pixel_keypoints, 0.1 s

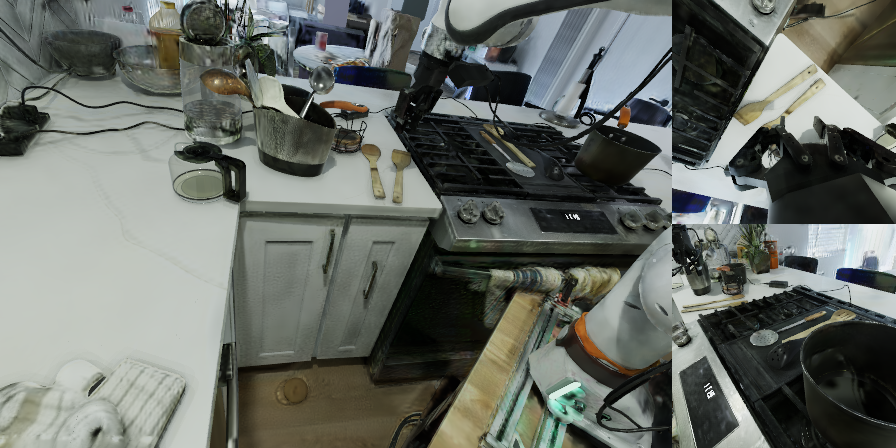R 170 -234 787, -27 69 67, -71 32 -62, 50. Camera 447, 16 -76 -63

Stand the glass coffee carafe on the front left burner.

R559280452546352458531360459
